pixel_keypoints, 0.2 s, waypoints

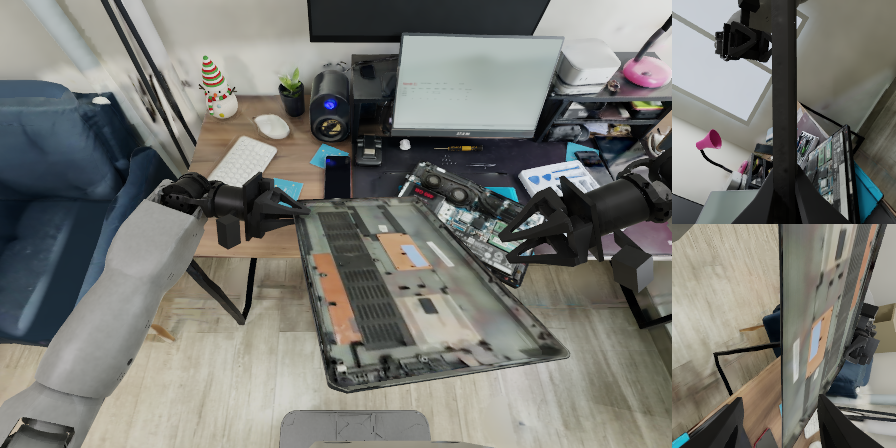R 239 30 450, -85 42 31, -52 -68 -52, 45. L -55 -15 553, 98 17 -14, -9 87 49, 10. Camera 776, 0 -51 -86

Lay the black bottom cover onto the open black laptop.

R756487519667562514655521522 L401469500467494496468479504
